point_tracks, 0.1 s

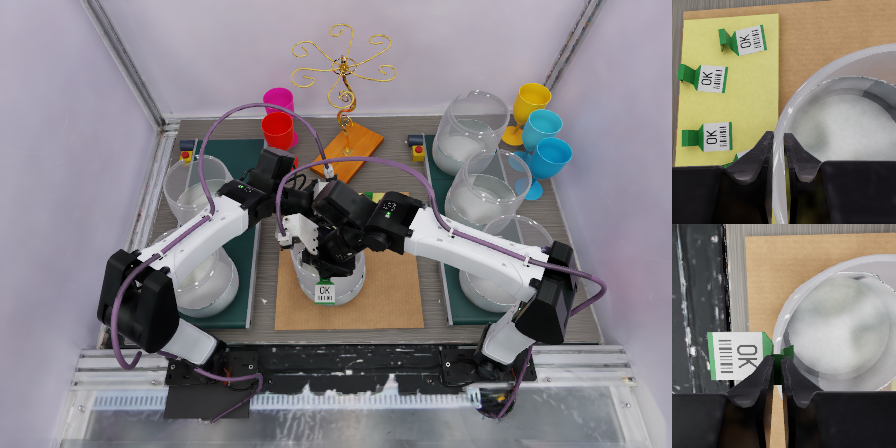R -26 95 809, -60 44 67, 0 -83 55, 8. L -9 -11 901, 85 17 50, 3 93 -37, 7. Camera 955, -2 -49 -87
0: (361.8, 247.6, 0.729)
1: (322.9, 278.2, 0.802)
2: (323.2, 265.6, 0.817)
10: (282.5, 208.6, 0.841)
11: (332.2, 224.8, 0.896)
12: (332.0, 213.4, 0.906)

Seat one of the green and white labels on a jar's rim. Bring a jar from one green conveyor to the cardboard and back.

0: (361.2, 249.3, 0.735)
1: (324.0, 278.1, 0.811)
2: (324.3, 269.1, 0.823)
10: (282.5, 208.7, 0.841)
11: (332.2, 223.3, 0.897)
12: (332.0, 214.9, 0.905)
